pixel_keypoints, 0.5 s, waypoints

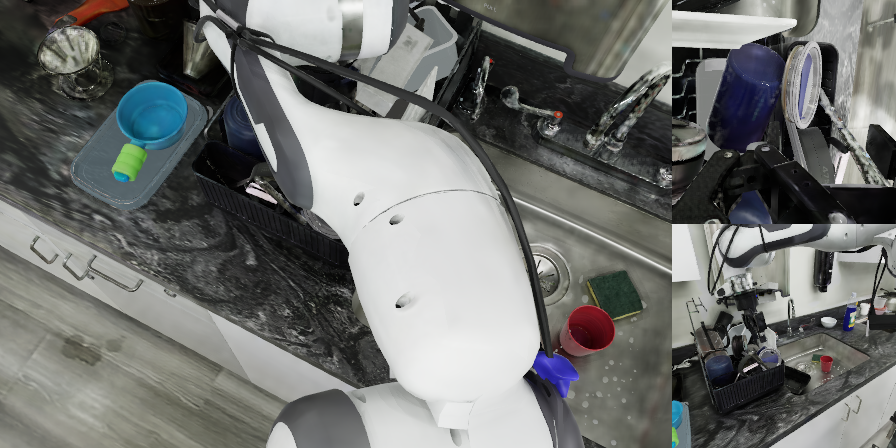R -17 -85 855, -3 66 75, -42 67 -61, 62. Camera 1000, 0 -40 -92

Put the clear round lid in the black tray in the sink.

R488340554501414549473474550
